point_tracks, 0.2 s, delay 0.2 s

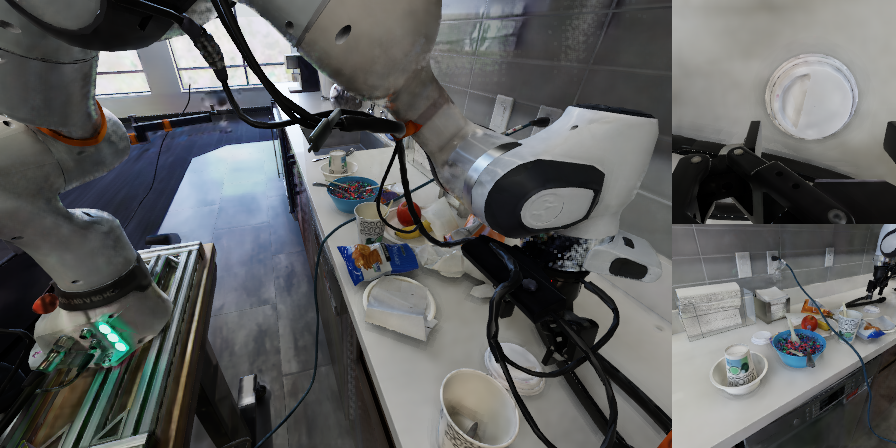R 301 183 460, 7 87 49, -20 -47 86, 88. Camera 496, -3 -83 -55
0: (546.6, 280.4, 0.401)
1: (553.7, 369.2, 0.414)
2: (501.5, 313.6, 0.507)

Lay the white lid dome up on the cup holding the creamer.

0: (555.2, 291.8, 0.393)
1: (554.0, 377.5, 0.415)
2: (502.4, 317.1, 0.504)
